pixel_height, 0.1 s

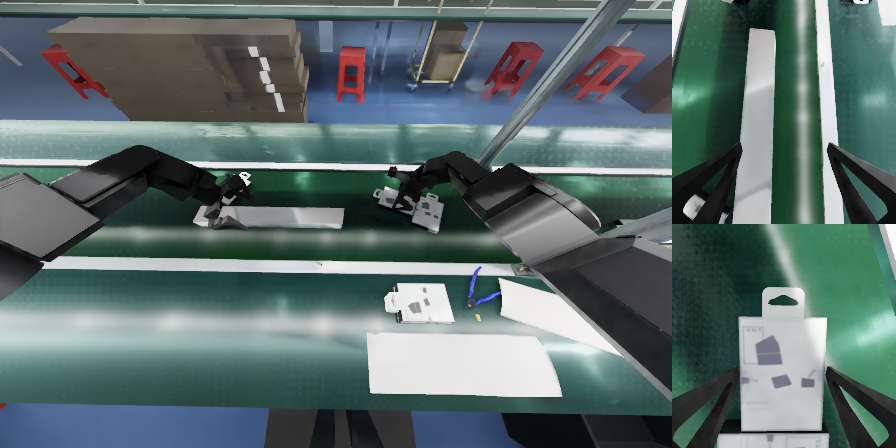R 240 566 447, -32 94 14, 41 0 91, 99. L -253 452 303, 58 82 0, 0 0 -100, 98. Base. Camera 590, 0 86 51, 100 0 0

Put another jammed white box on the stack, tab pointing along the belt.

R398199018500500500501 L248213138500500500502 B500500500
